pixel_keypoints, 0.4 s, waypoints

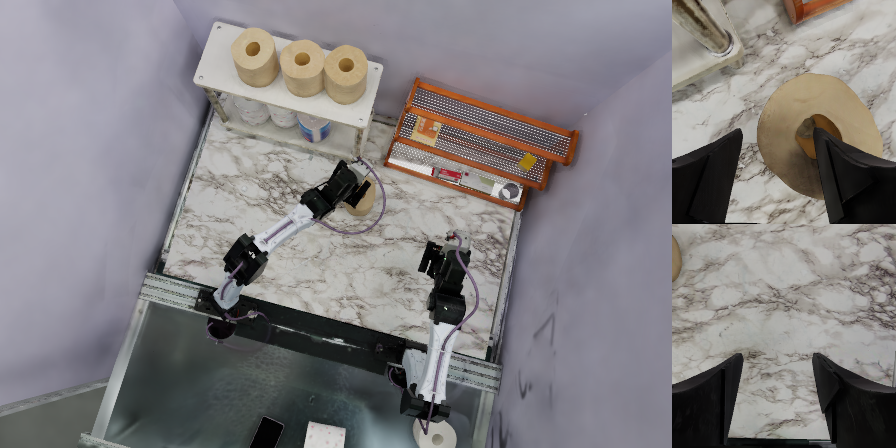R 296 96 1295, 16 -54 83, 97 22 -4, 67. L 53 -128 1453, 49 -43 76, 76 64 -12, 67. Camera 1522, 0 -18 -98

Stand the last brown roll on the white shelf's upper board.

R604591500587545500618556500 L499461511523446512512432508
